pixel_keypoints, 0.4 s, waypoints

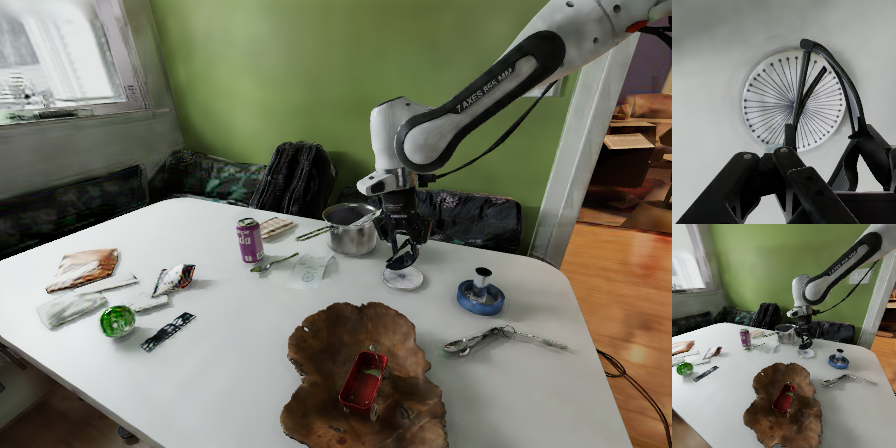R 171 69 713, 20 91 36, 83 4 -56, 50. Camera 459, -4 -90 -43

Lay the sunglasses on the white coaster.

R562491541562556515573558548
